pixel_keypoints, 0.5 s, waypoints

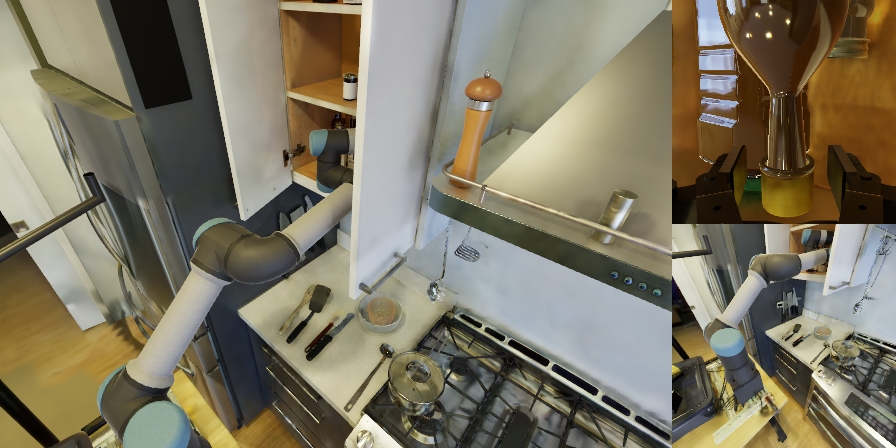R 220 -267 1059, 97 -9 21, -22 -57 79, 46. Camera 1154, 0 -81 -58

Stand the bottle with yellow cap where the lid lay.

R533376500570376517568373484
